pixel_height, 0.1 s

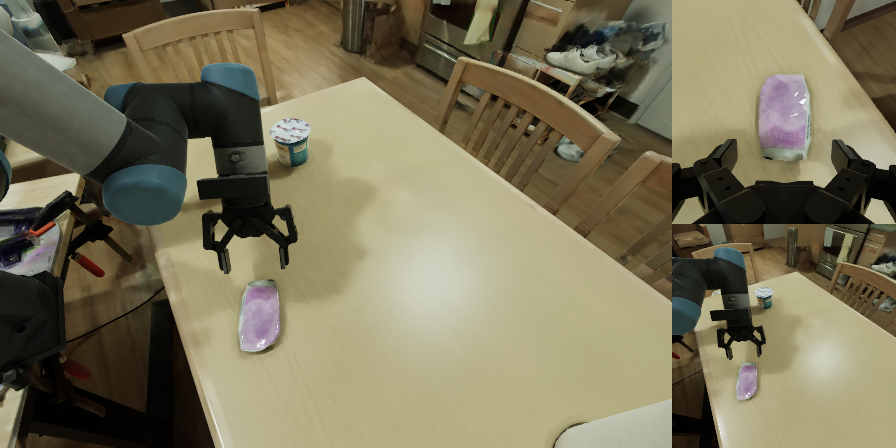R -134 464 285, 6 81 -58, -99 0 -10, 85. Camera 530, 0 78 63, 100 0 0

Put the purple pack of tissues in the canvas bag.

R256271060500501500501
